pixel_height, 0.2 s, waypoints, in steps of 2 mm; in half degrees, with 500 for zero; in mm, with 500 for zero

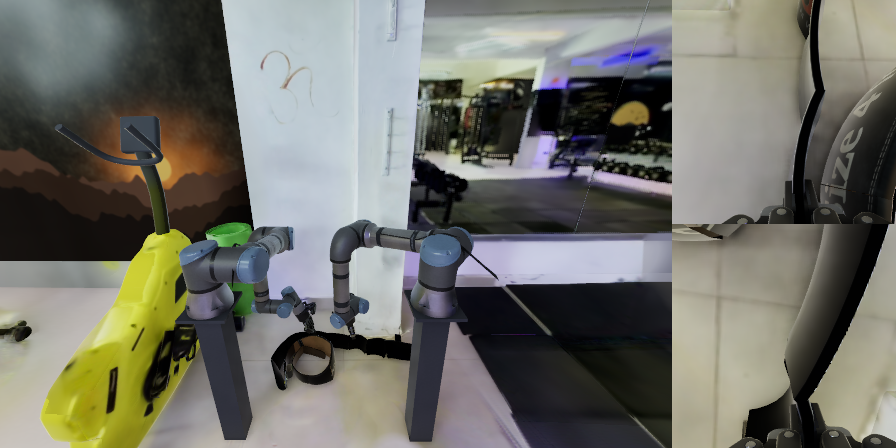R 73 1126 1178, 21 98 1, -14 2 99, 10. L -155 1121 1208, 46 88 -10, -4 -9 -99, 9. Camera 1212, -1 34 94, 100 2 0

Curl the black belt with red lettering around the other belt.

R353337044500518500490 L314333045500501500491
